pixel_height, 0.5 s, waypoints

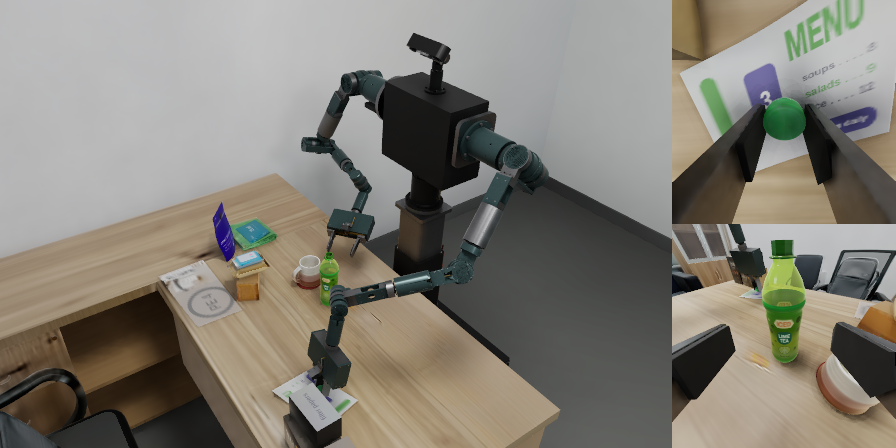R 16 1230 1638, -33 34 -88, -93 1 36, 79. L -40 1344 1131, -17 98 -11, -49 1 87, 29. Camera 1383, 0 56 83, 100 0 0

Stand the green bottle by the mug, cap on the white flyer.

R340251151501500501501 L322393022499500500471
